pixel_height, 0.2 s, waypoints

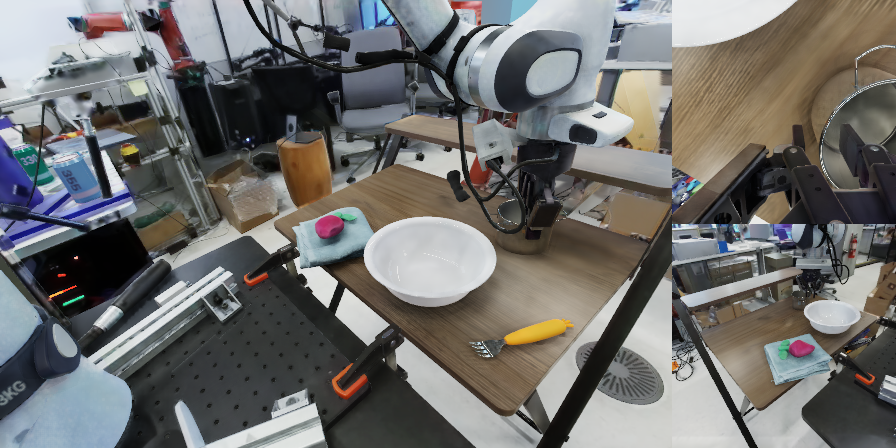R 287 358 474, 0 100 0, 25 0 97, 31. Camera 420, -8 53 84, 99 15 0

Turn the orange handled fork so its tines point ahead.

R533216089500500500501
